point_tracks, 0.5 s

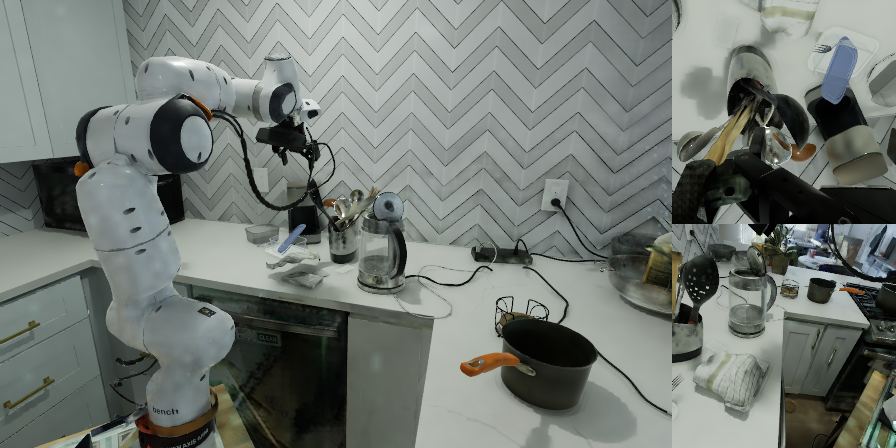R -118 -181 1166, 8 67 73, -93 -22 30, 84. Camera 549, 0 -96 -28
0: (292.5, 134.5, 1.078)
1: (313.7, 169.8, 1.150)
2: (284.2, 164.0, 1.182)

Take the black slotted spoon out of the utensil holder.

0: (293.5, 133.9, 1.079)
1: (313.9, 169.7, 1.151)
2: (284.4, 163.4, 1.182)
